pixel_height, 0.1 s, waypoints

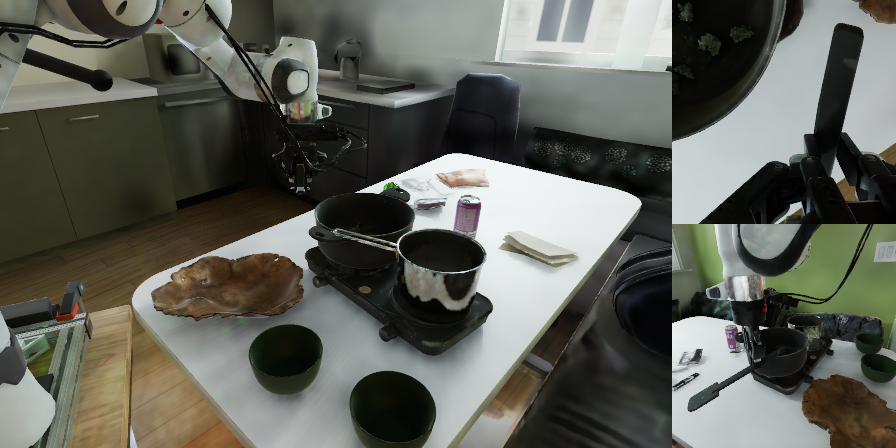R -90 383 961, -3 100 0, -99 -2 -12, 21. Camera 567, 0 45 89, 100 0 0

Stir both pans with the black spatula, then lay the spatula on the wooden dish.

R312170230488471493479
